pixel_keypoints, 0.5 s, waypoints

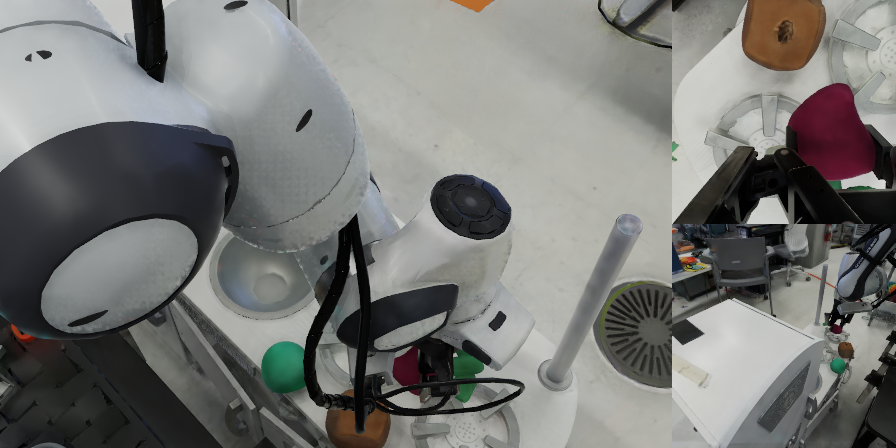R 104 169 975, -2 53 85, -11 -84 53, 49. Camera 1017, 0 -54 -84

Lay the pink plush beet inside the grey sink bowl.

R445516539446590556434561527
